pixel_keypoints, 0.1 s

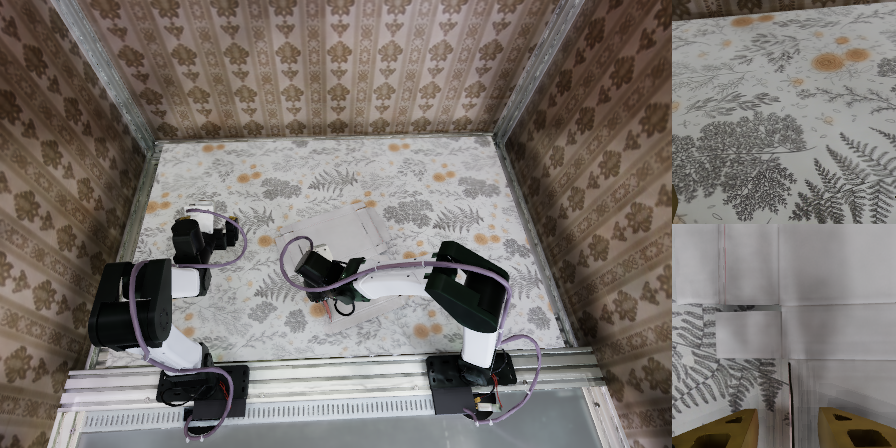R -47 157 973, -32 14 94, 91 -23 34, 24. L -331 -10 995, -6 -57 82, 100 1 8, 93. Camera 935, 1 -52 -86

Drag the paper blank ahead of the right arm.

R496592500474594500490587500 L366536500400495501354495500
